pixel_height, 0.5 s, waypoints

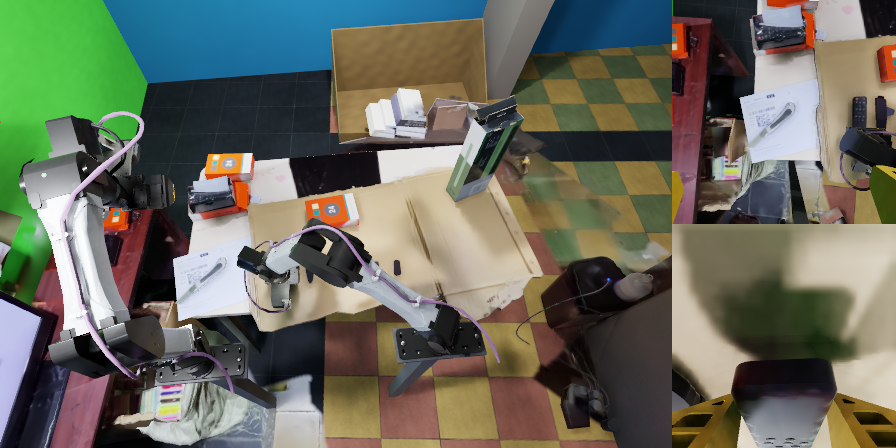R -177 1094 456, 2 94 34, -100 4 -4, 40. L -405 624 431, -7 88 48, 99 2 11, 93. Camera 1136, -2 86 50, 100 2 0

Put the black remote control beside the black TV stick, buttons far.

R283275033501498503496 L139196511
